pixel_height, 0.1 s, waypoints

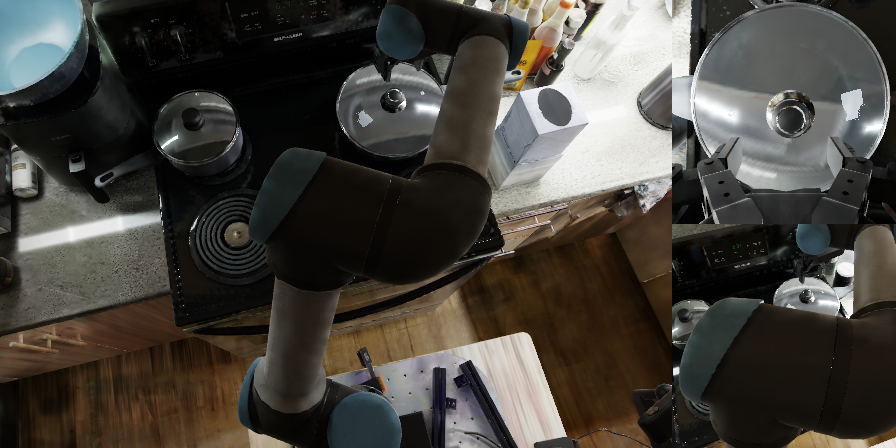R 141 830 655, 0 100 0, -92 0 -39, 65. Camera 1038, 0 94 35, 100 0 0

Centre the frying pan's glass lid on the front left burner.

R402071204500500500501
